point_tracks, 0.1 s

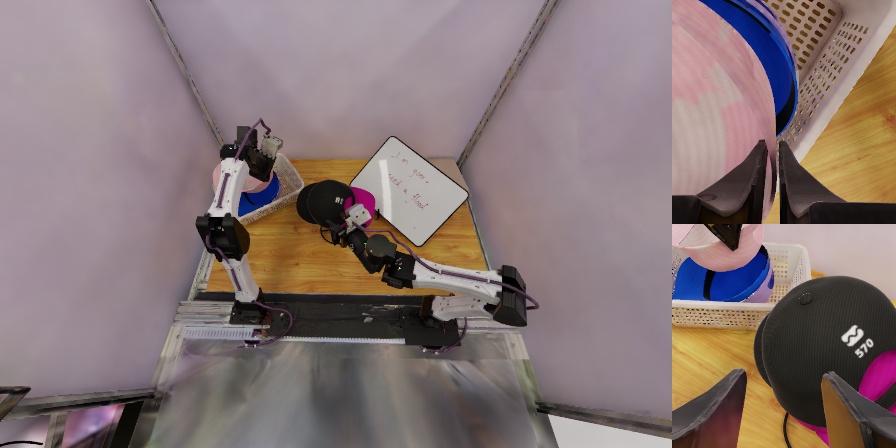R 1 -15 745, -56 -73 40, 83 -50 26, 43. L -265 -179 959, 17 -4 99, 87 47 -13, 4. Camera 953, -2 -51 -86
0: (360.4, 249.9, 0.697)
1: (327.5, 224.3, 0.737)
2: (345.0, 214.0, 0.753)
10: (251.5, 172.6, 0.841)
11: (269.7, 179.0, 0.958)
12: (264.5, 176.2, 0.961)

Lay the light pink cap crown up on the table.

0: (352.1, 253.3, 0.699)
1: (320.9, 226.2, 0.738)
2: (338.5, 216.3, 0.752)
10: (246.5, 171.8, 0.827)
11: (268.4, 178.9, 0.940)
12: (263.9, 177.7, 0.945)
